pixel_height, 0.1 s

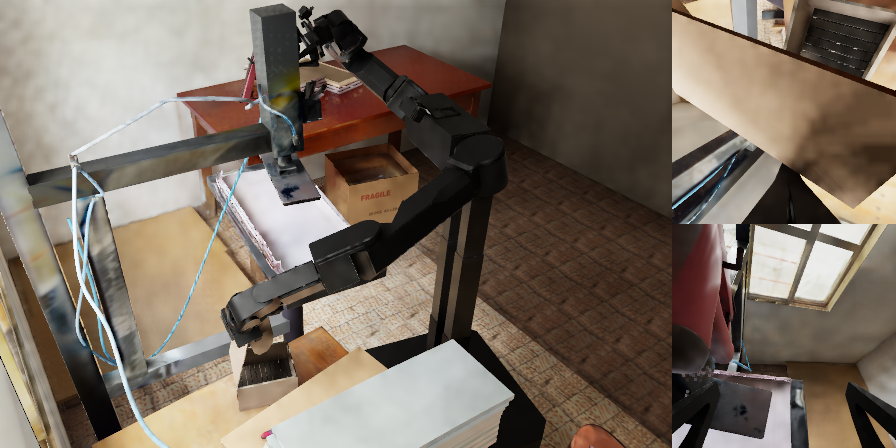R -137 566 1670, -87 39 -32, -43 -26 86, 99. L -241 1085 1094, -21 89 41, 48 45 -75, 0. Camera 1330, 0 56 83, 100 0 0

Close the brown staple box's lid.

L246338240518491498500
